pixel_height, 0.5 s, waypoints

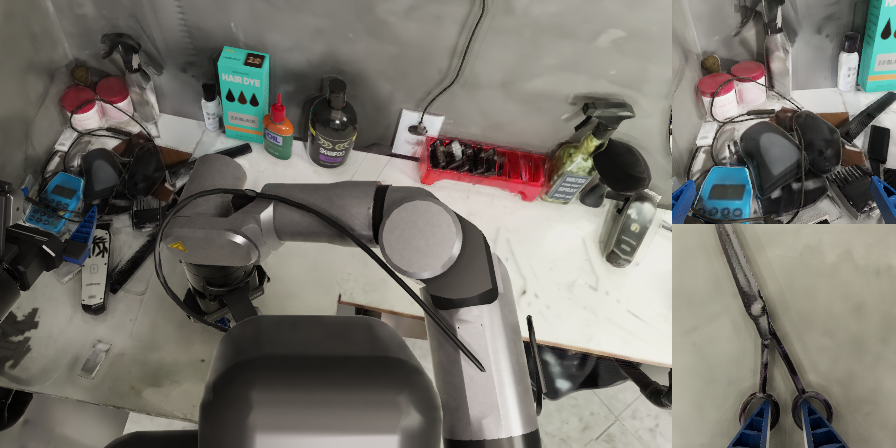R -81 851 315, 7 99 -11, -83 0 -55, 18. L -334 737 435, 22 27 94, 97 2 -23, 101. Camera 863, 8 86 50, 100 -10 0

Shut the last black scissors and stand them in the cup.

R231317020500500500482
